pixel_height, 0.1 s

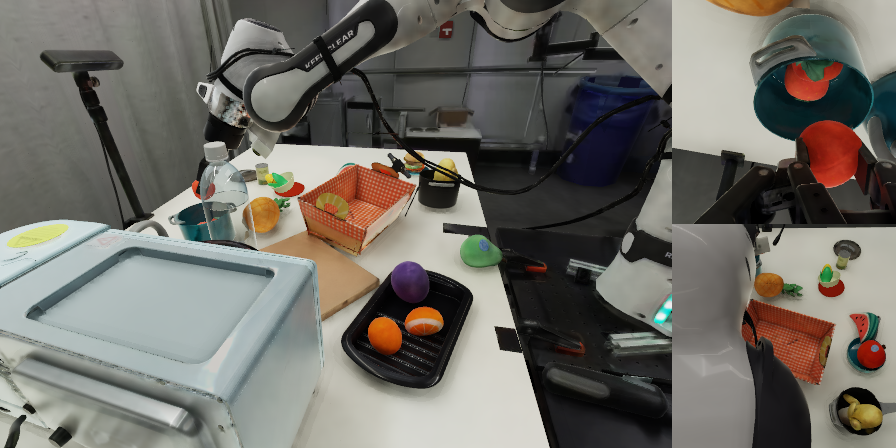R -293 283 671, -49 87 4, 1 5 -100, 35. Camera 434, -1 50 87, 100 3 0

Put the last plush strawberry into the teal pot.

R197208096503498506466
